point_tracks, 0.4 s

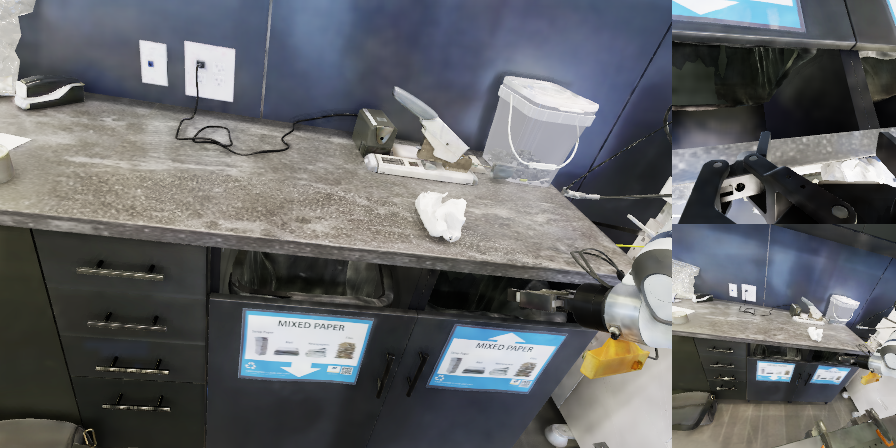R 361 134 789, -46 1 89, -89 -7 -46, 88. Camera 451, 18 -83 -53
0: (587.6, 304.7, 0.682)
1: (543.5, 294.1, 0.813)
2: (505.0, 294.4, 0.764)

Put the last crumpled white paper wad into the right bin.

0: (568.7, 246.4, 0.666)
1: (522.6, 246.2, 0.796)
2: (485.0, 246.5, 0.741)
